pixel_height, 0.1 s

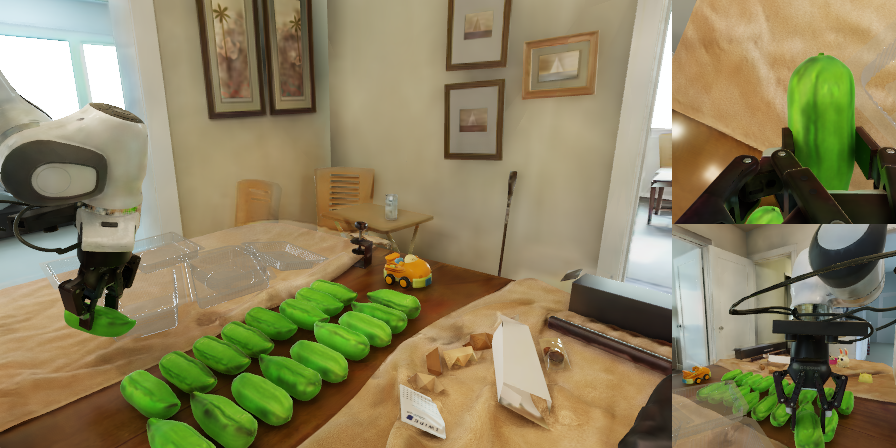R -400 325 637, -31 94 12, 29 -3 96, 47. Camera 435, 0 27 96, 100 2 0

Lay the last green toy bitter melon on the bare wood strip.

R096329115492514498460
